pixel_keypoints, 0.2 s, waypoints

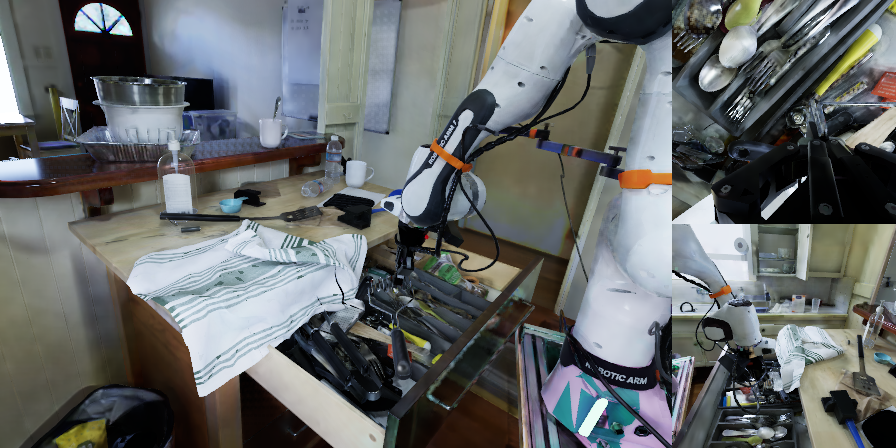R 157 140 954, -15 88 45, -6 44 -89, 1. Camera 442, 6 -93 -37

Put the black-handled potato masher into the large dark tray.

R574534506563591504563597511
